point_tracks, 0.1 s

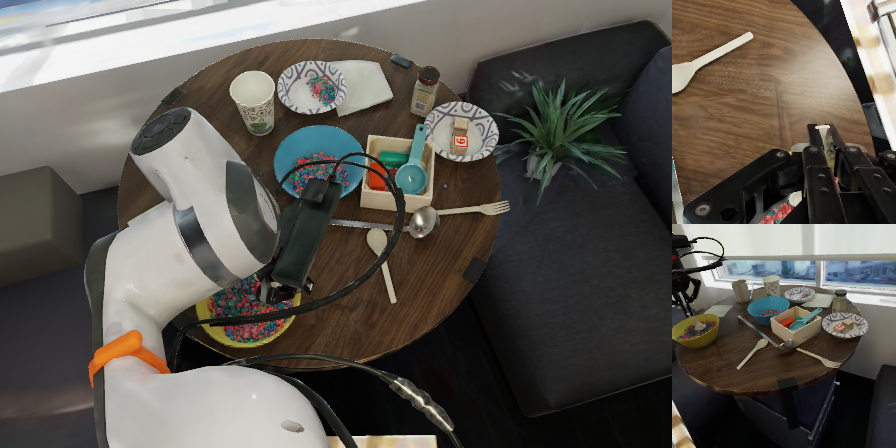R -47 90 738, 35 53 77, -34 84 -42, 9. Camera 861, 0 -45 -89
0: (267.0, 244.9, 0.646)
1: (307.8, 276.1, 0.745)
2: (300.7, 293.7, 0.732)

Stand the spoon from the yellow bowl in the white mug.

0: (266.4, 245.2, 0.645)
1: (306.3, 279.5, 0.741)
2: (301.2, 291.7, 0.733)
